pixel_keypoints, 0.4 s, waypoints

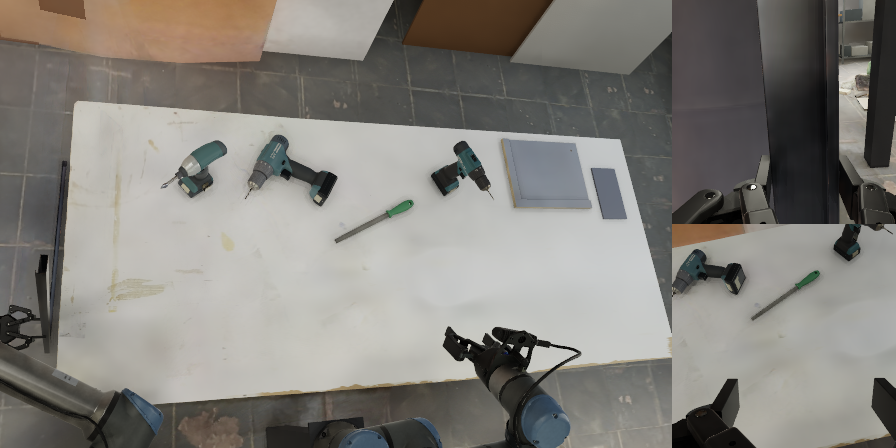R 278 235 1208, -23 -32 92, 93 21 30, 88. L -866 308 1671, 90 5 44, 6 97 -23, 46. Camera 1604, 30 -30 -90

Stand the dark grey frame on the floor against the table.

R656709500 L166658506212662509213649503
